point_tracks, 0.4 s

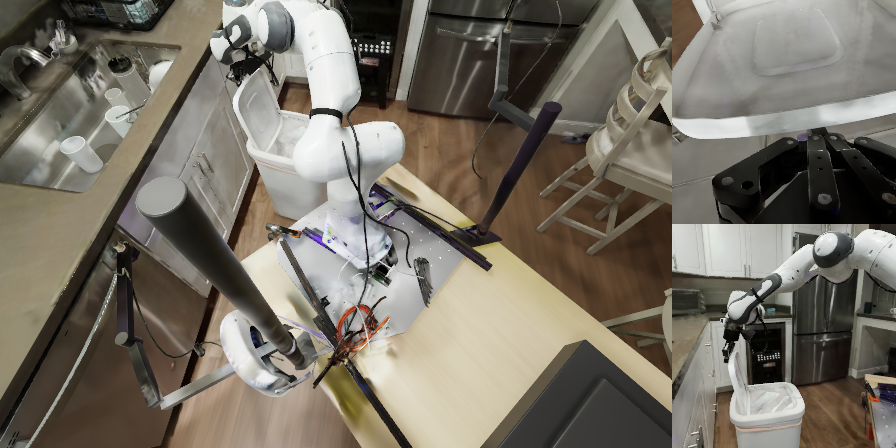R -400 -579 1331, -23 38 90, -48 76 -44, 0. Camera 765, 0 -49 -87
0: (238.1, 59.9, 1.223)
1: (240.8, 82.7, 1.336)
2: (237.9, 85.5, 1.327)

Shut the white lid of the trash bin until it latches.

0: (260.9, 62.9, 1.205)
1: (262.1, 85.9, 1.317)
2: (259.2, 88.7, 1.308)
